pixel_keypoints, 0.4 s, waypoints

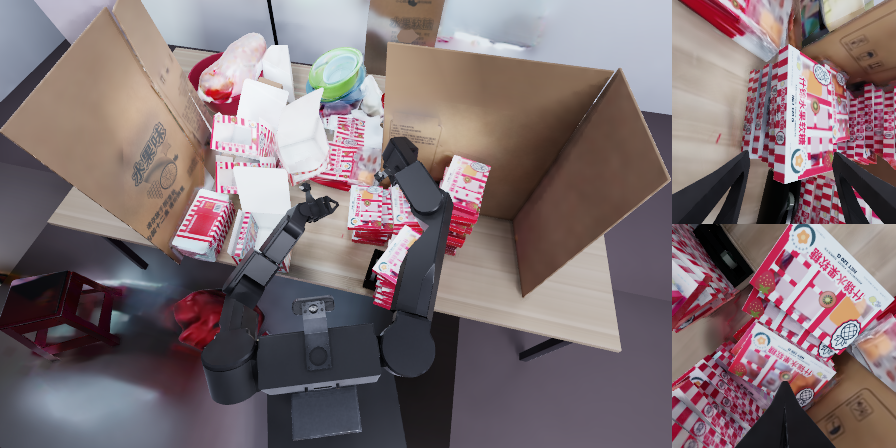R 210 -144 1296, -8 57 82, -56 -71 43, 0. L -20 -63 1361, 65 -16 74, 67 -33 -66, 62. Camera 1390, -2 -50 -86

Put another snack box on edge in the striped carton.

R566405500561444498555437502 L481488530511470516498486525
